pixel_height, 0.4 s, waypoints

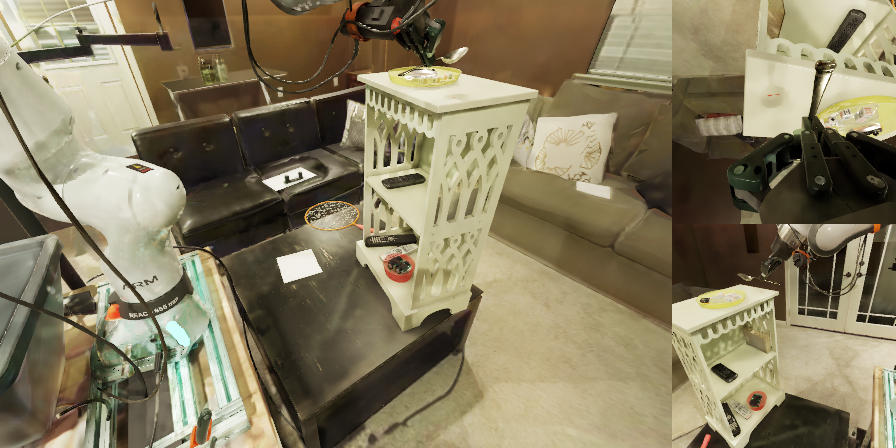R 187 84 697, 55 75 37, -55 -2 84, 7. Camera 894, -2 58 82, 100 4 0

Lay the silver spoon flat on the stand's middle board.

R361073796497511501493
